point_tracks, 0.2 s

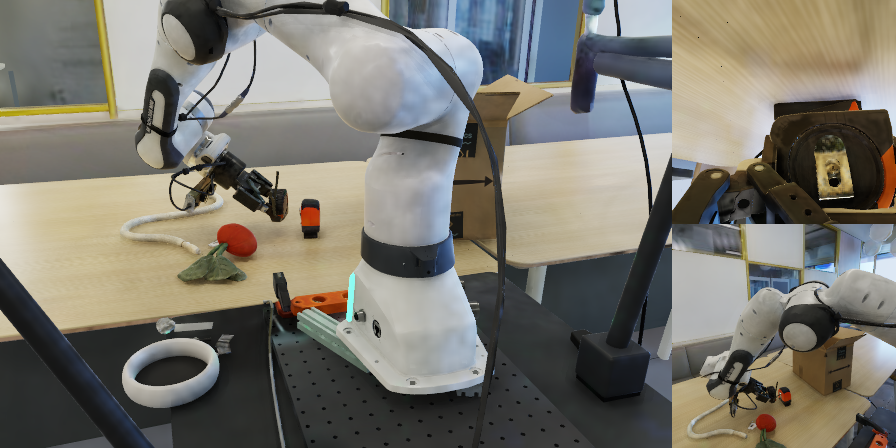R -129 -35 1327, 78 60 16, 11 -38 92, 68. Camera 489, 0 -94 -35
0: (235.5, 175.7, 1.309)
1: (274.5, 215.7, 1.287)
2: (282.4, 201.6, 1.368)

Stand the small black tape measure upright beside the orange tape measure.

0: (232.9, 180.0, 1.316)
1: (274.5, 215.4, 1.313)
2: (278.4, 207.8, 1.357)
